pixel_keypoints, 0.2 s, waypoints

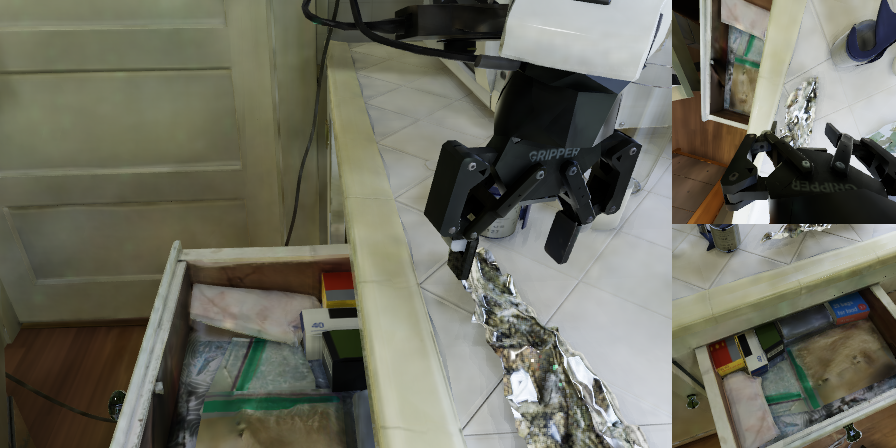R 131 31 408, -7 83 56, 95 -11 29, 84. Camera 319, 0 -83 -55

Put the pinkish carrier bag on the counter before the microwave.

R698252451594510453707482463
